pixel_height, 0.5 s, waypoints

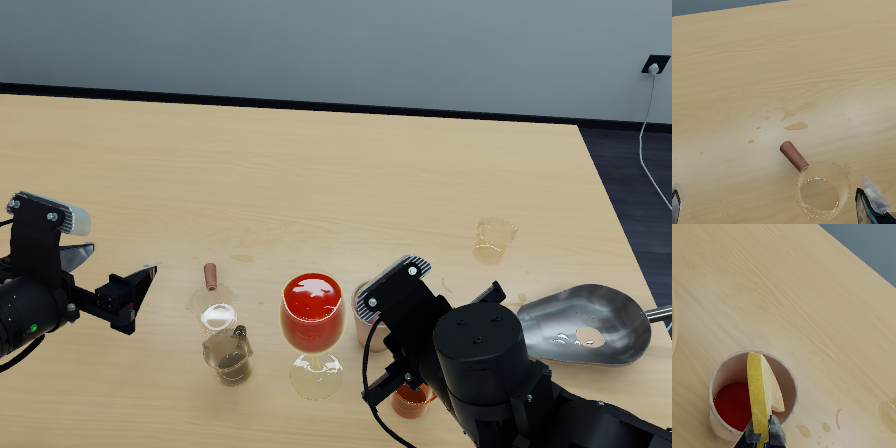R 74 443 278, -31 45 84, 78 -38 49, 6. L -251 412 320, 33 43 84, 93 -1 -37, 87. Camera 605, 0 74 68, 100 0 0

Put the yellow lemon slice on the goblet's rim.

R403311159500501498497 L116263193500500500501
